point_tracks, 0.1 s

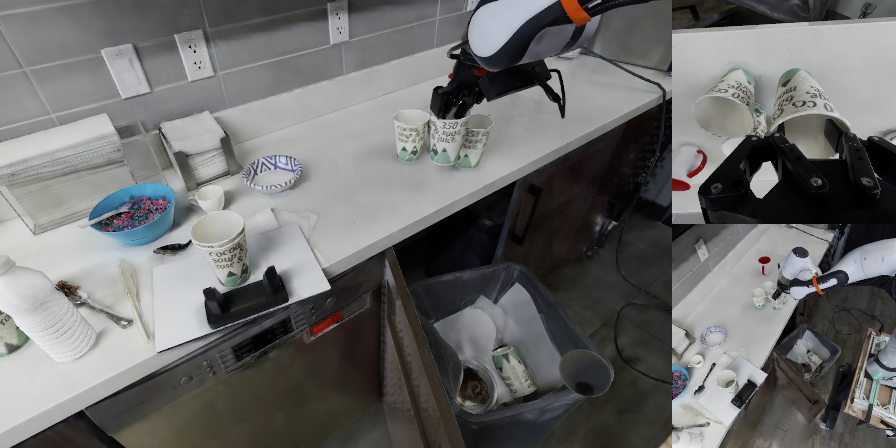R 241 -223 783, -11 50 86, -89 34 -31, 52. Camera 517, -7 -76 -65
0: (472.8, 71.1, 0.680)
1: (462.1, 115.3, 0.794)
2: (435.3, 123.9, 0.772)

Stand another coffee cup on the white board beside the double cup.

0: (441.0, 81.3, 0.648)
1: (431.5, 125.7, 0.763)
2: (405.1, 136.6, 0.735)
